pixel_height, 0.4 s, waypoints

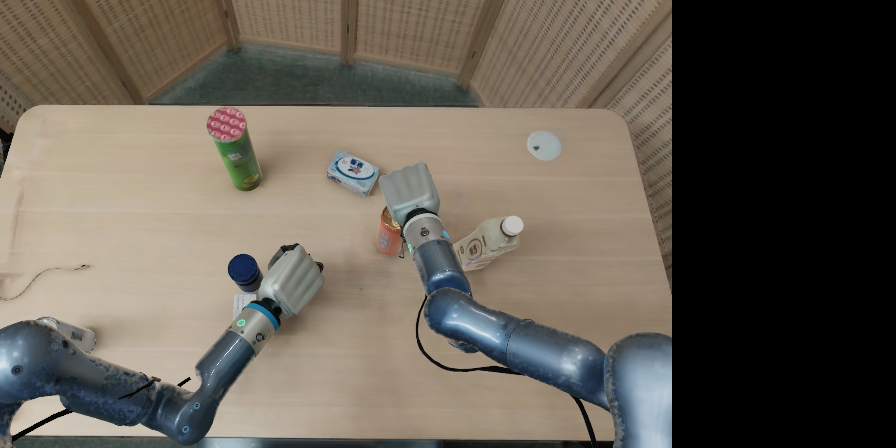R 111 762 322, -17 98 -4, -27 -1 96, 83, tips -21 77 131, -35 148 139, -38 86 86, -50 82 73, -63 83 57. L -88 808 211, -18 97 19, 70 -1 71, 72, tips -1 79 132, 10 145 142, 18 81 83, 34 79 73, 50 86 61. Camera 910, 0 93 37, 100 0 0

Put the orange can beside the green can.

R396219132500500501453t502510493i499486501 L290286113499499500509
